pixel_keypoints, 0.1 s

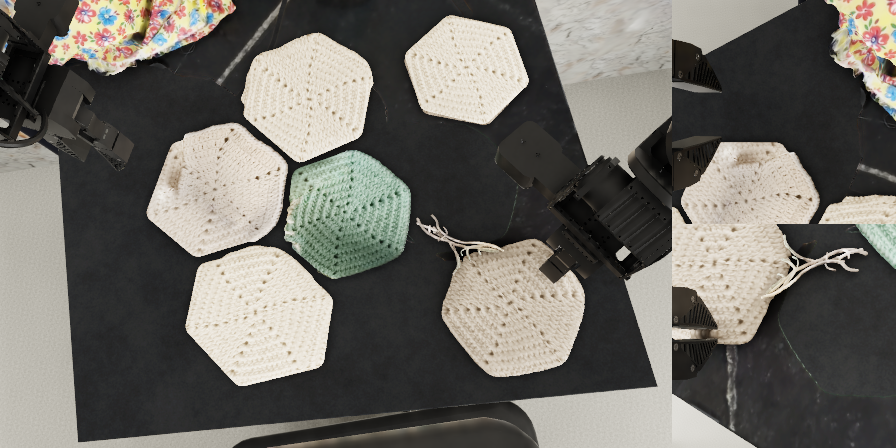R 274 47 827, 7 27 96, 75 -65 13, 9. L -288 -87 833, 7 28 96, 96 26 -14, 43. Camera 853, -6 -28 -96

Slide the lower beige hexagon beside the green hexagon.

R719529500689575500700557500 L222330500292405500242384500
